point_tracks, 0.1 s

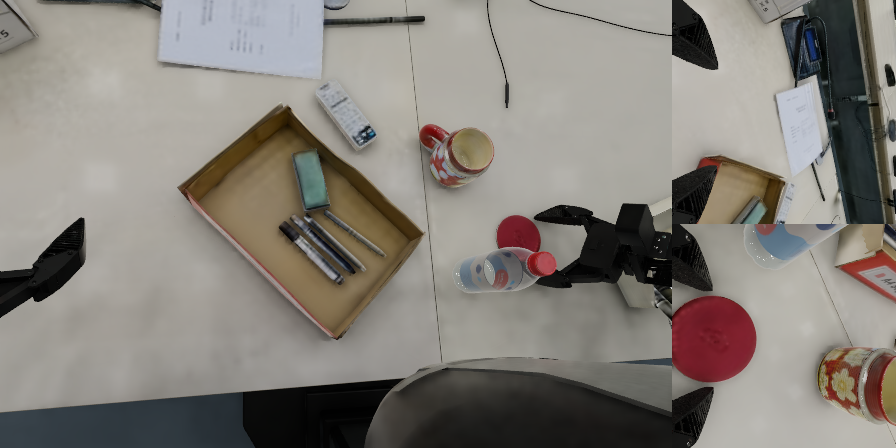R 350 29 768, -63 -13 76, 47 -85 24, 92. L -322 -26 450, 18 -65 74, 93 35 8, 92. Camera 706, 15 -19 -97
0: (592.4, 251.0, 0.676)
1: (510.7, 265.3, 0.754)
2: (532.1, 214.2, 0.781)
10: (-51.1, 282.8, 0.362)
11: (94.6, 218.5, 0.455)
12: (-5.9, 182.2, 0.446)

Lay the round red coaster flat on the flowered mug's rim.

0: (590.4, 251.0, 0.679)
1: (509.3, 265.3, 0.757)
2: (530.7, 214.4, 0.784)
